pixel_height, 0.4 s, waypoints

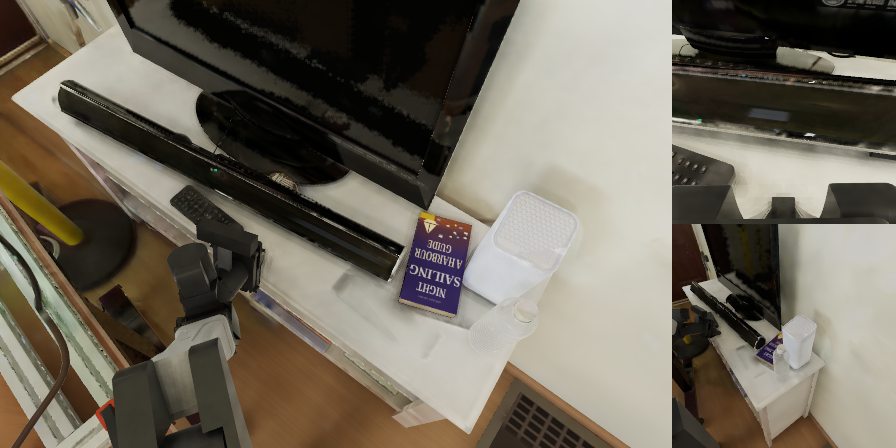R -136 760 320, 31 44 84, 94 -2 -34, 18. Camera 777, 2 89 46, 100 -2 0

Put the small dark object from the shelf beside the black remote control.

R257254015503501501485
